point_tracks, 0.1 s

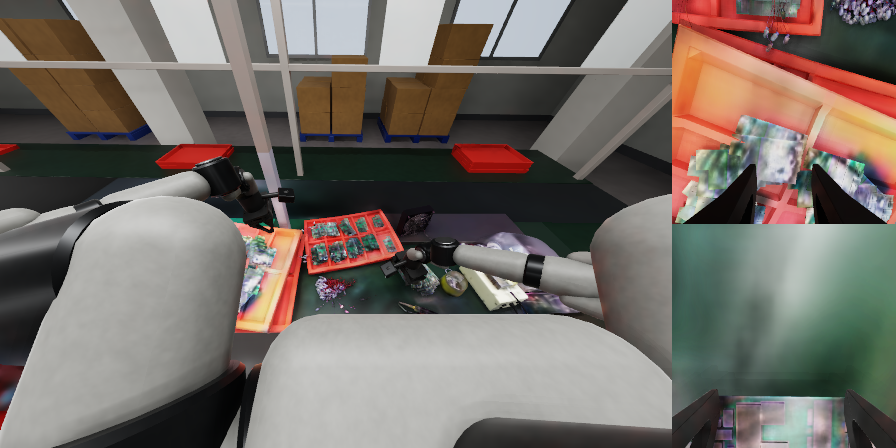R 249 191 696, -4 69 72, -33 -69 64, 65. L -202 8 574, 18 65 74, 27 69 -67, 29. Base. Camera 669, 1 -70 -72
0: (414.3, 257.3, 0.610)
1: (409.8, 286.0, 0.669)
2: (397.0, 266.0, 0.724)
10: (249.5, 197.0, 0.486)
11: (270.3, 232.4, 0.558)
12: (269.7, 221.1, 0.591)
base: (0.000, 0.000, 0.000)

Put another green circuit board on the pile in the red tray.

0: (418.8, 250.0, 0.592)
1: (412.2, 279.3, 0.653)
2: (400.4, 260.8, 0.703)
10: (249.5, 197.0, 0.485)
11: (270.3, 232.4, 0.558)
12: (269.7, 221.0, 0.591)
